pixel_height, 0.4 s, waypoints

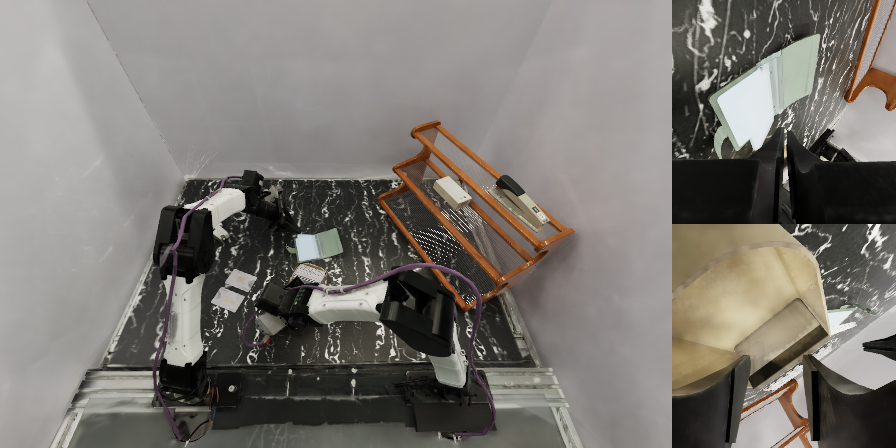R -88 760 352, -19 82 54, -63 -52 57, 46. L -121 739 560, 75 64 17, 63 -77 15, 0. Camera 812, 1 79 62, 100 -1 0

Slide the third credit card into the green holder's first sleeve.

R301289060502500503499 L297228074500500500500
